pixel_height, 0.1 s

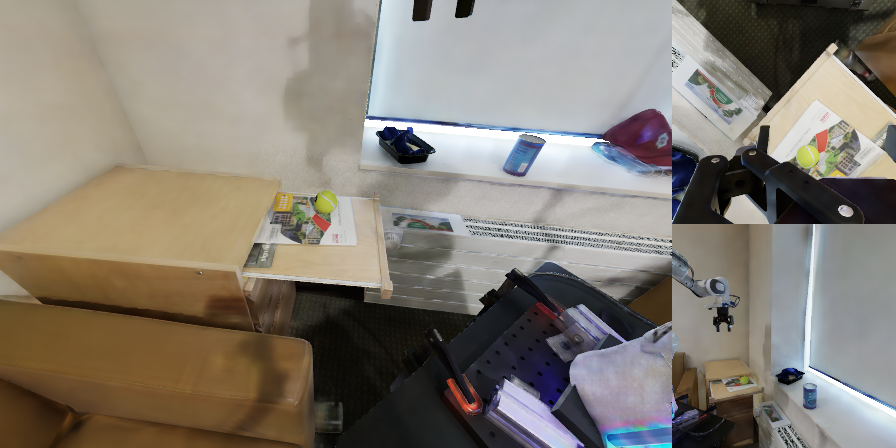R 138 -3 414, 12 99 -2, -78 9 -61, 89. Camera 408, 4 64 77, 100 -6 0

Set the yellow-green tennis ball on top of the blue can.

R391067350500504504500
